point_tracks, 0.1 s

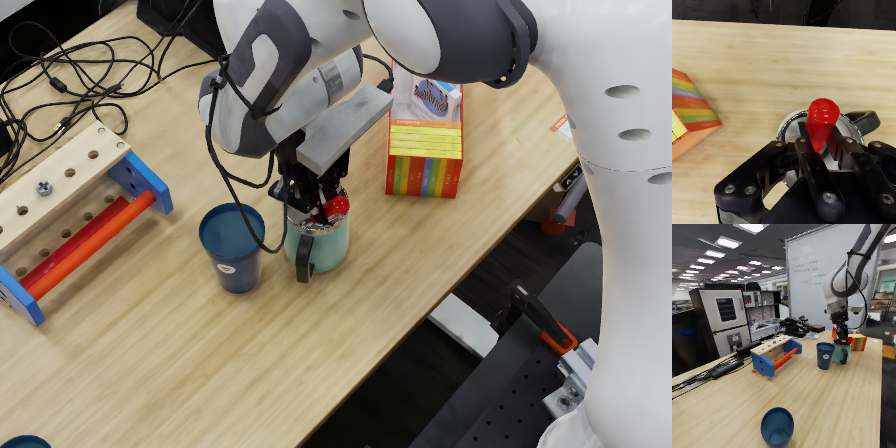R -12 -19 1194, 25 70 67, -65 64 -42, 24. Camera 1101, 1 -54 -84
0: (301.4, 139.8, 1.113)
1: (337.8, 198.6, 1.203)
2: (315.9, 219.9, 1.184)

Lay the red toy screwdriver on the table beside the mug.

0: (311.9, 108.7, 1.042)
1: (343.3, 180.6, 1.125)
2: (332.8, 190.5, 1.117)
